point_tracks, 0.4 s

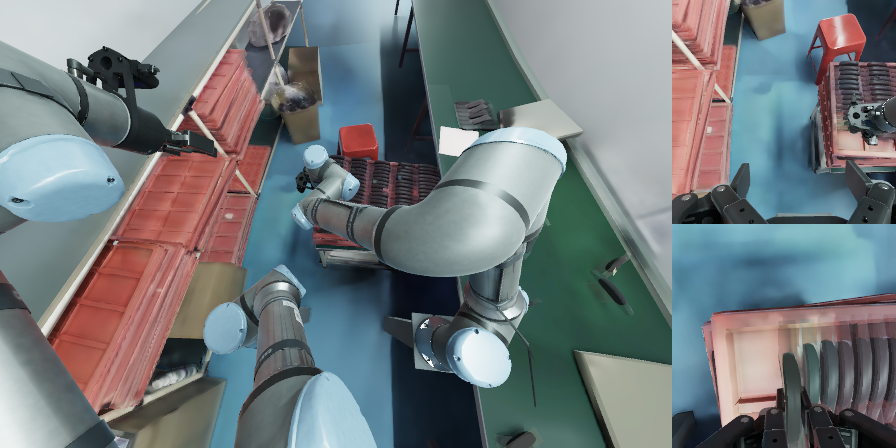R -45 -105 876, 6 33 94, 18 -93 31, 17. L -323 -167 450, 7 -8 99, 100 7 -7, 88. Camera 1009, -5 -40 -92
0: (322.9, 187.8, 0.763)
1: (325.4, 204.7, 0.870)
2: (327.0, 197.5, 0.882)
10: (143.1, 132.5, 0.330)
11: (219.9, 153.5, 0.446)
12: (176.4, 151.4, 0.453)

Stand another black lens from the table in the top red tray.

0: (324.5, 193.2, 0.805)
1: (327.2, 206.7, 0.915)
2: (328.0, 202.9, 0.921)
